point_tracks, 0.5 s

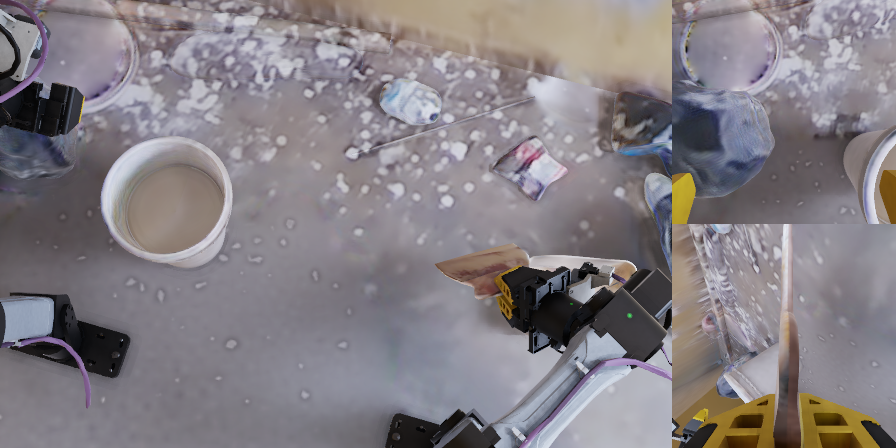R 224 81 1115, -54 -34 77, 10 88 46, 6. L -392 -170 1084, 13 -19 97, 96 28 -7, 93. Camera 1303, 0 -28 -96
0: (572.1, 323.6, 1.022)
1: (503.9, 276.4, 1.109)
2: (504.0, 293.3, 1.121)
10: (-16.1, 97.5, 0.968)
11: (74.6, 104.8, 1.080)
12: (-6.5, 81.8, 1.089)

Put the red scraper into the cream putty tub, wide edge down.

0: (614.2, 341.4, 1.005)
1: (552.5, 297.0, 1.106)
2: (552.1, 310.6, 1.113)
